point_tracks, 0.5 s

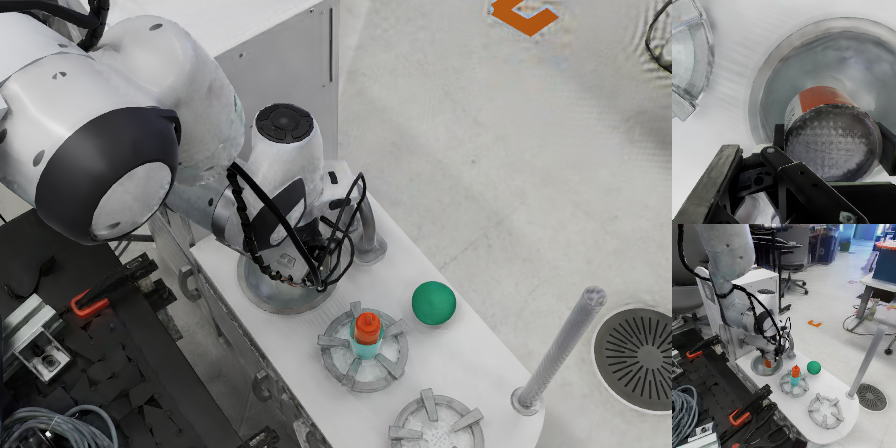R -59 53 1222, 0 50 86, -87 -43 25, 66. Camera 1124, 0 -51 -86
0: (294.6, 218.9, 1.118)
1: (321.8, 271.1, 1.211)
2: (274.3, 246.3, 1.233)

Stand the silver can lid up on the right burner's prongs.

0: (323.3, 209.1, 0.968)
1: (336.7, 266.3, 1.063)
2: (311.6, 246.1, 1.079)
